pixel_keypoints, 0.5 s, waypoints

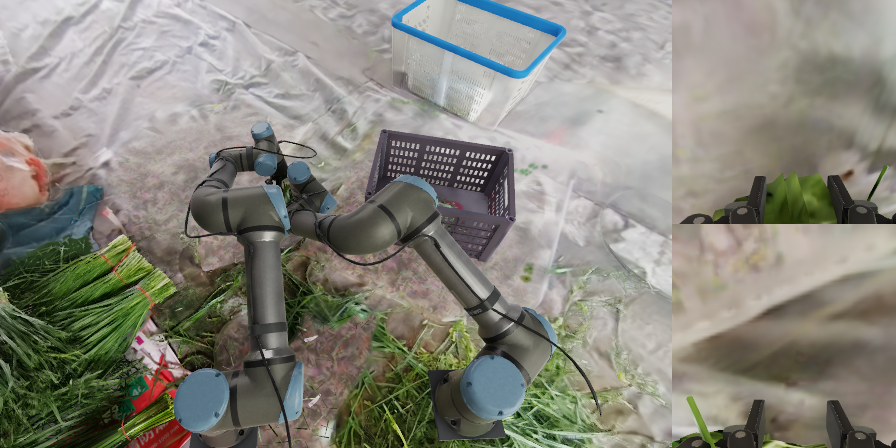R -126 -78 1500, -2 31 95, -80 57 -20, 45. L -201 -149 1549, 18 55 81, 80 -57 21, 44. Camera 1237, -1 -56 -83

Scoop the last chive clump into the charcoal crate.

R467454499474466498463477500 L443416499457440498446451499
